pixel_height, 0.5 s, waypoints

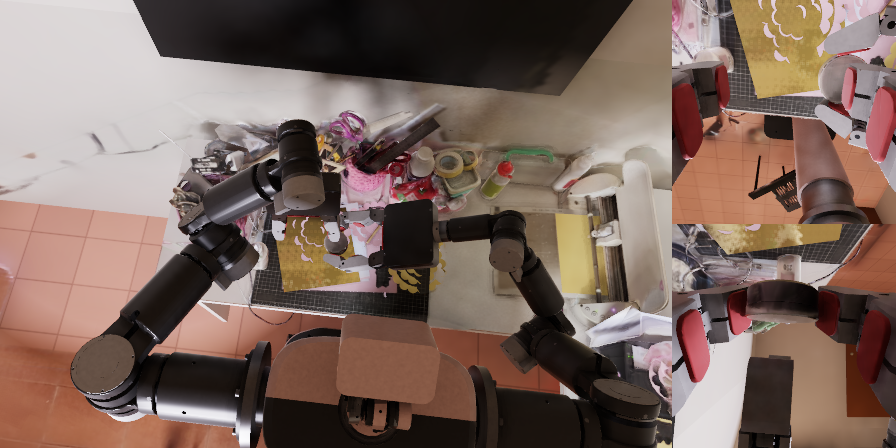R 0 1135 348, -86 50 5, -6 0 -100, 49. L -53 1080 357, -1 100 -5, 100 0 -6, 106. Camera 1296, 1 94 33, 100 -1 0

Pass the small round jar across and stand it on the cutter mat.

R355223164502520494499
